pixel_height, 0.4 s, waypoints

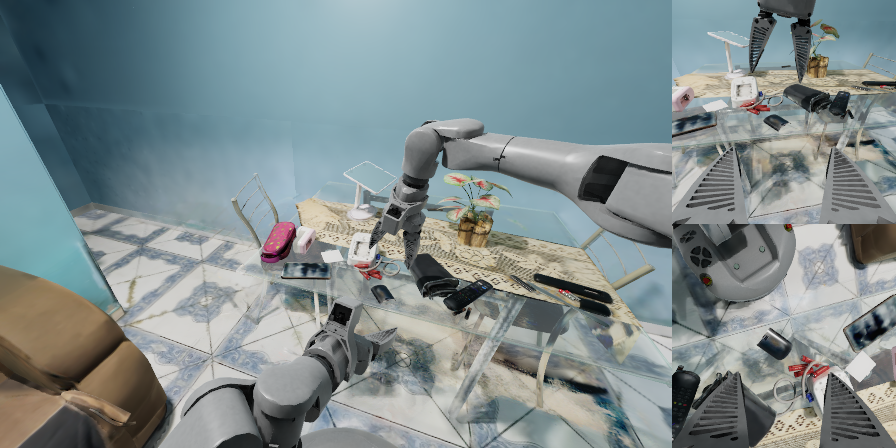R 157 456 619, -9 98 18, -82 -17 55, 109. L 75 501 425, 41 47 78, 89 0 -46, 119. Base. Camera 604, 0 50 87, 100 -1 0

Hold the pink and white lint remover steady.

R390255148500500500499 L367321103500500500500 B520504513
